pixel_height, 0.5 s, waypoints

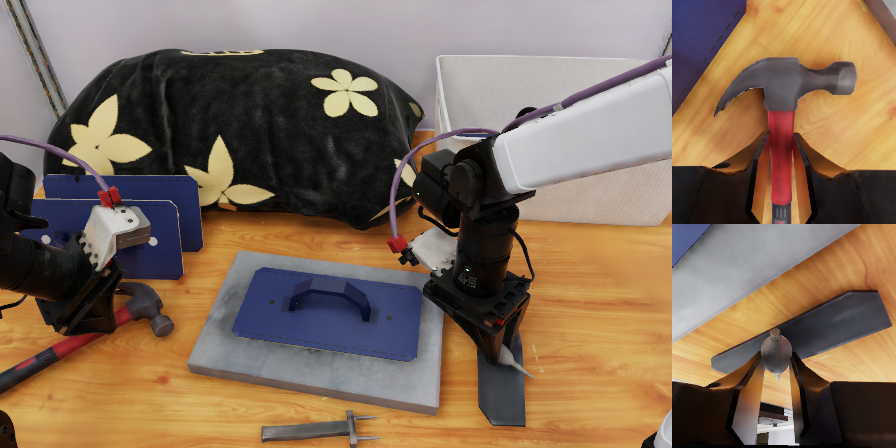R 185 527 362, 4 100 -5, 72 1 69, 23. L -303 516 404, 42 82 38, 62 5 -79, 22. Camera 549, -1 67 75, 100 2 0

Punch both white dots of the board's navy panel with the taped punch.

R494346022500500500477 L110325031494500496478
